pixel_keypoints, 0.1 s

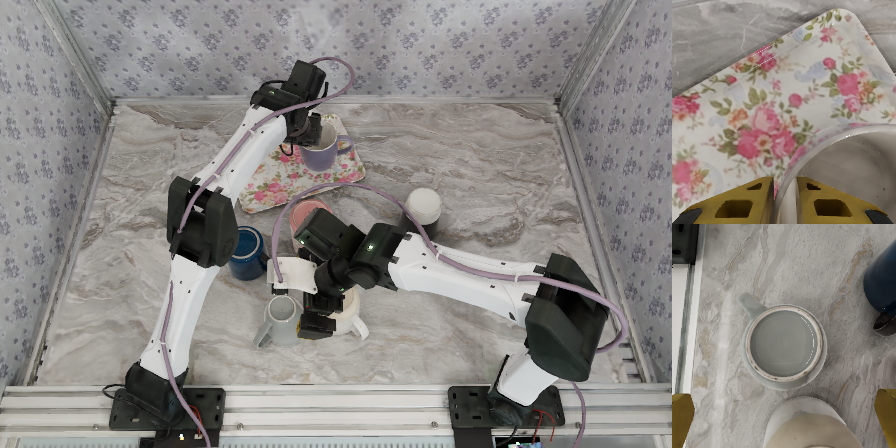R -59 132 870, -54 44 72, -5 -87 50, 93. L -77 -194 1082, 2 -2 100, 99 15 -2, 8. Camera 958, 0 -50 -87

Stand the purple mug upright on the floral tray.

R504578503470663503468573504 L458354502467373502458371502
